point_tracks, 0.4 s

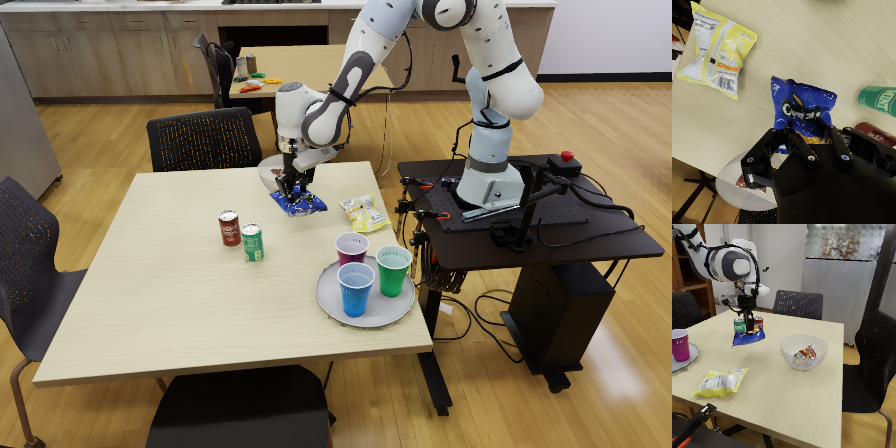R -119 -83 1363, 1 80 60, -71 42 -56, 45. Camera 859, 0 -80 -60
0: (294.9, 162.3, 1.291)
1: (305.2, 192.8, 1.381)
2: (289.2, 201.0, 1.344)

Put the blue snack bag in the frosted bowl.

0: (291.2, 143.5, 1.316)
1: (302.1, 175.3, 1.403)
2: (284.8, 181.7, 1.372)
